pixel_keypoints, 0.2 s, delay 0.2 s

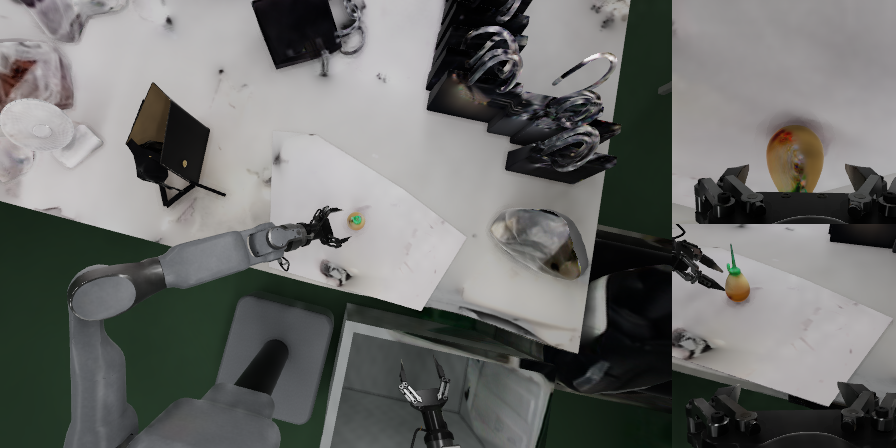R 224 370 869, -10 -74 66, 99 -12 2, 88. L 33 -2 1019, 71 -17 69, -31 -95 8, 87. Camera 1077, 0 -8 -100

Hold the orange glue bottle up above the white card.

L490506519510472518521522517
